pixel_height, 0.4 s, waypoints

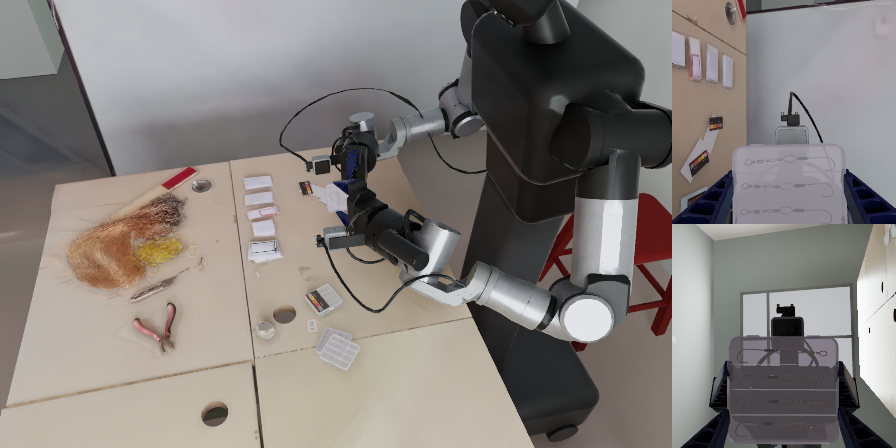R 25 761 863, -24 -21 -95, 4 97 -23, 67. L 2 757 841, -60 21 77, -7 -97 22, 67. Camera 1014, 0 70 71, 100 0 0

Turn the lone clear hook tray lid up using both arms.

R344183249469499492490 L334184260468501494487
